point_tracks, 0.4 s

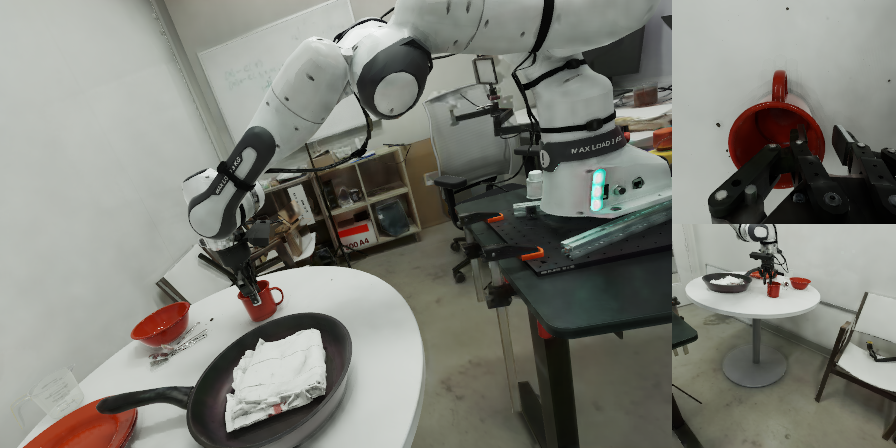R -208 191 848, 32 88 36, 16 32 -93, 33. Camera 445, -30 -90 -31
0: (237.0, 258.3, 0.805)
1: (257.2, 291.7, 0.873)
2: (255.8, 302.5, 0.824)

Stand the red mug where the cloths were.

0: (235.8, 262.1, 0.810)
1: (254.4, 299.2, 0.860)
2: (253.7, 303.2, 0.841)
